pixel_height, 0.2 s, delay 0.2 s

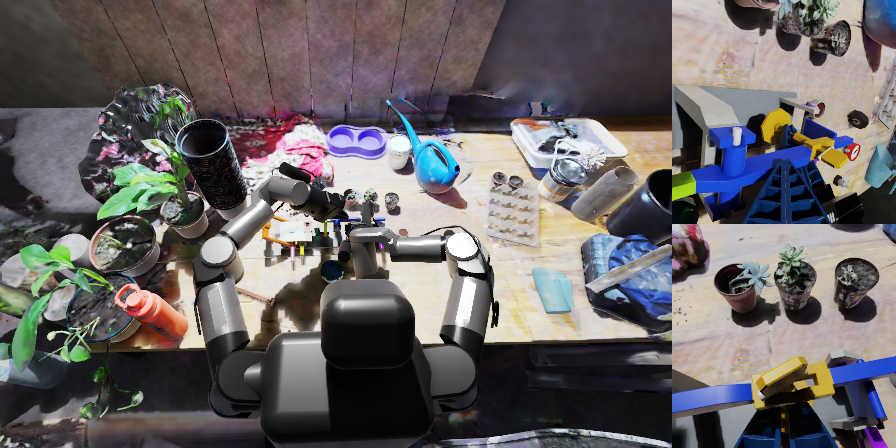R 106 1064 619, 8 70 71, 99 1 -12, 5. L 40 998 619, 61 77 19, 73 -64 22, 0. Camera 1154, 1 86 51, 100 -1 0

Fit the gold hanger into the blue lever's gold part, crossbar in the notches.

R365228085500473500495 L346216156
